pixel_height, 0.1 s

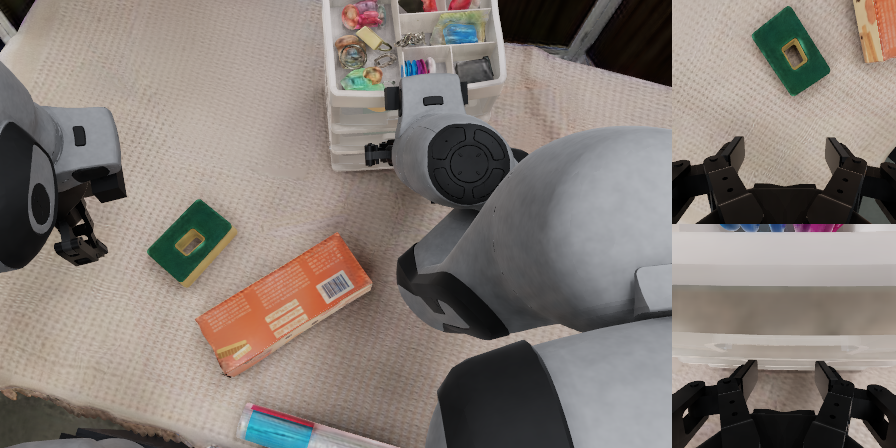R 101 760 378, -4 88 48, 100 0 8, 53. L -293 691 250, 0 100 0, 26 0 -96, 71. Camera 843, 0 94 33, 100 0 0

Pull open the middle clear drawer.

R412168085499500500507 L092220151500500500499
